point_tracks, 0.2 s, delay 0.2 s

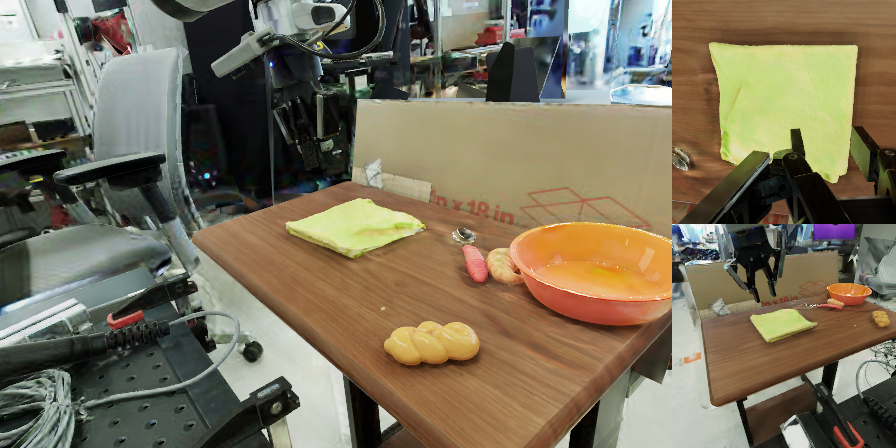R -26 -96 641, 23 94 24, -58 -7 81, 40. Camera 258, -12 -92 -38
0: (298.7, 78.7, 0.613)
1: (329.8, 159.1, 0.617)
2: (308.1, 161.3, 0.665)

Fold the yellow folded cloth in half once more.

0: (305.9, 128.4, 0.670)
1: (333.1, 202.1, 0.674)
2: (313.5, 200.8, 0.723)
